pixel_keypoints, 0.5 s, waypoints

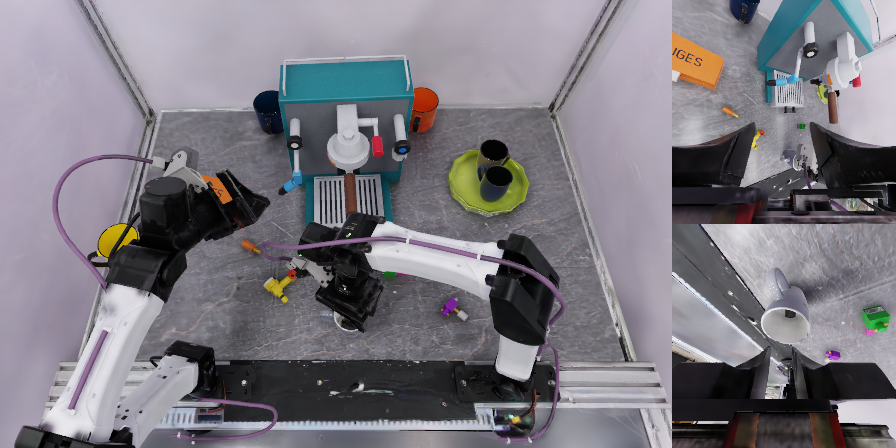R 51 182 862, -6 62 78, 50 -66 56, 33. L -169 -30 823, 36 -48 80, 80 -28 -53, 84. Camera 952, -2 -49 -87

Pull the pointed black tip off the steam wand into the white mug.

R528576480508631494525597492 L373521544427463529408463502
